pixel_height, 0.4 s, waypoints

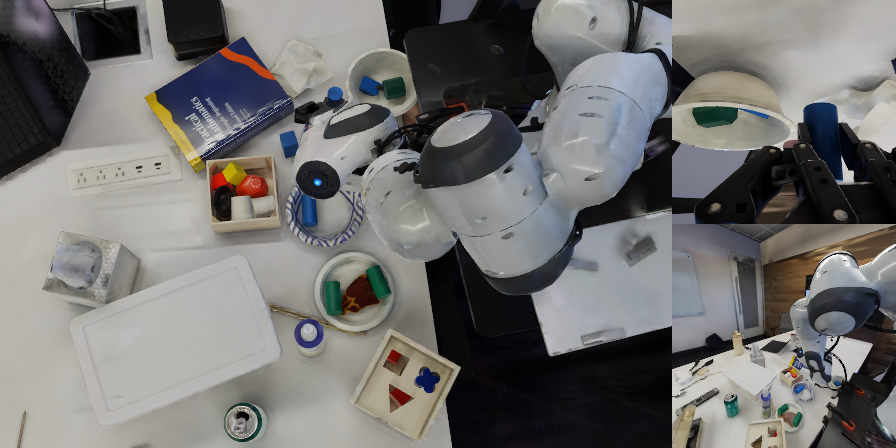R -3 1287 609, 7 71 70, -99 -1 12, 29. Camera 1379, 0 96 28, 100 0 0

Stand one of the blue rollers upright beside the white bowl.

R335107080501501499471
